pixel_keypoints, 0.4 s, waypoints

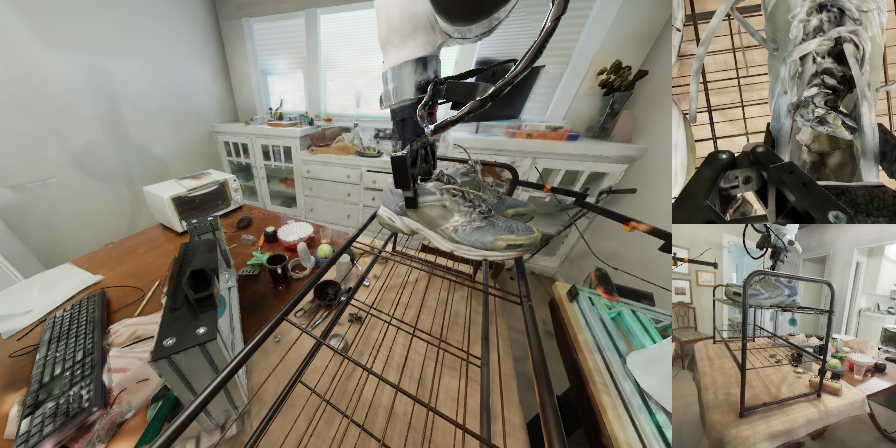R 162 -49 411, 21 90 37, -64 42 -65, 71. Camera 567, 0 -86 -51

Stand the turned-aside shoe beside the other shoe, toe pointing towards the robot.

R573377509581464488576479540
